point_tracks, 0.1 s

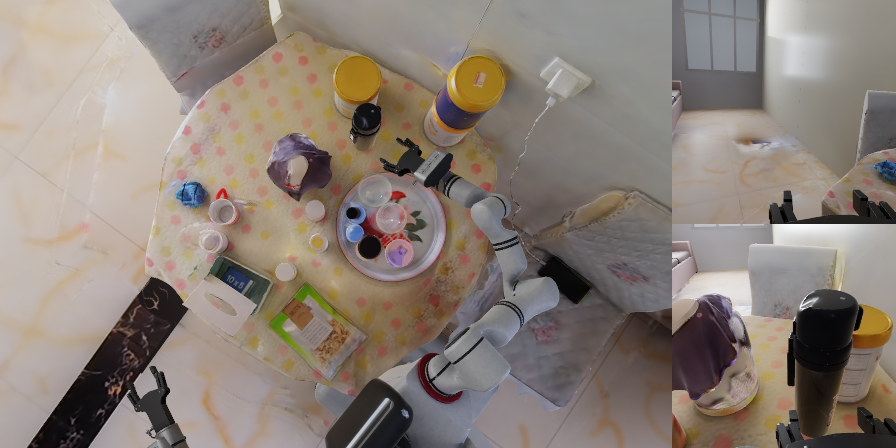R 151 -191 1383, -63 -48 61, 64 -77 6, 62. L -480 387 1297, -54 -77 35, 82 -58 -1, 63. Camera 1534, -1 -8 -100
0: (426.4, 171.1, 1.310)
1: (383.2, 163.9, 1.381)
2: (402.9, 140.3, 1.386)
10: (163.3, 422.9, 1.255)
11: (156.5, 369.9, 1.296)
12: (129.4, 389.1, 1.297)

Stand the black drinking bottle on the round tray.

0: (424.1, 169.6, 1.311)
1: (381.1, 161.6, 1.380)
2: (401.3, 138.3, 1.385)
